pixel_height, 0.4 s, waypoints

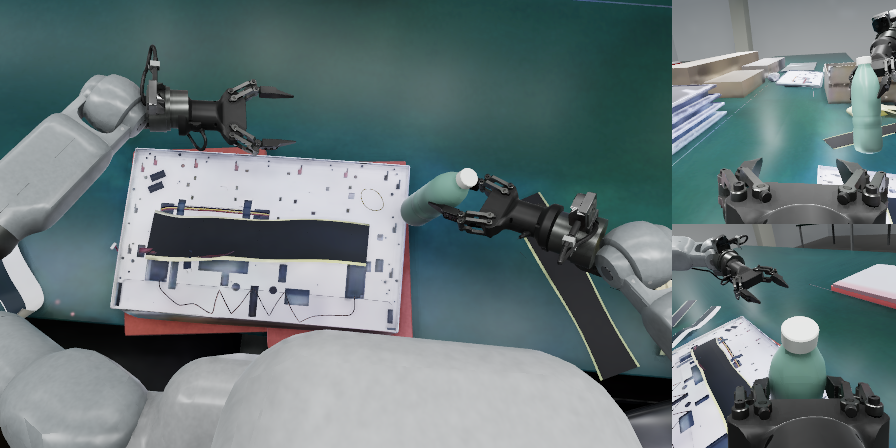R 181 823 246, -78 45 43, 55 18 81, 60. L -80 821 379, 96 26 8, 7 6 -100, 84. Camera 1073, 0 97 22, 100 0 0

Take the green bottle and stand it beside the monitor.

R470216247502498484459 L282118257500500500501
